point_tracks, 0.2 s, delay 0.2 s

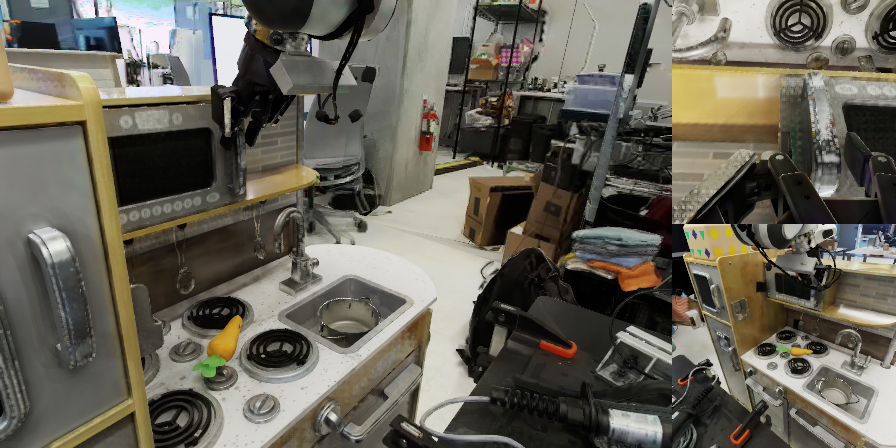R -151 -129 659, -42 69 59, -61 27 -75, 44. Camera 476, 4 -93 -36
0: (263.3, 70.7, 0.589)
1: (254.1, 138.3, 0.683)
2: (222.0, 143.2, 0.635)

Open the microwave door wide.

0: (261.8, 70.4, 0.591)
1: (242.5, 140.3, 0.667)
2: (232.5, 141.8, 0.652)
